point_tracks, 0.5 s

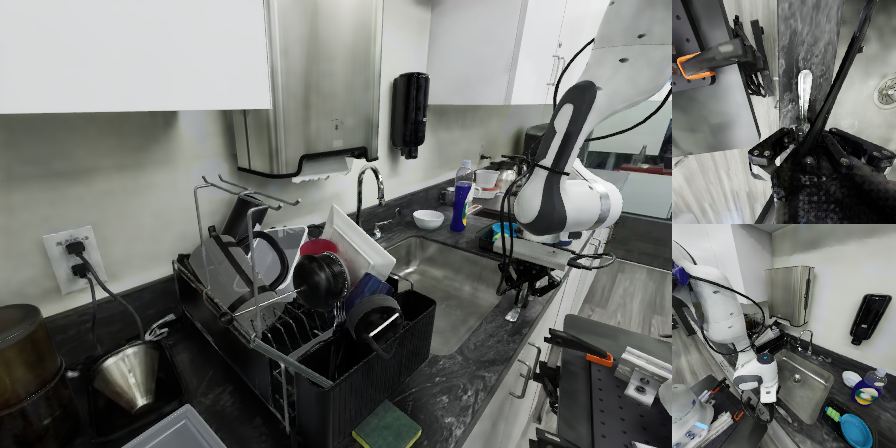R 452 186 783, 1 94 35, -71 -24 66, 14. Camera 464, 0 -94 -35
0: (532.3, 255.9, 0.741)
1: (529.9, 303.3, 0.772)
2: (514.6, 297.7, 0.795)

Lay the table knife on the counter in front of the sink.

0: (532.2, 256.2, 0.742)
1: (535.1, 305.6, 0.765)
2: (510.0, 296.6, 0.801)
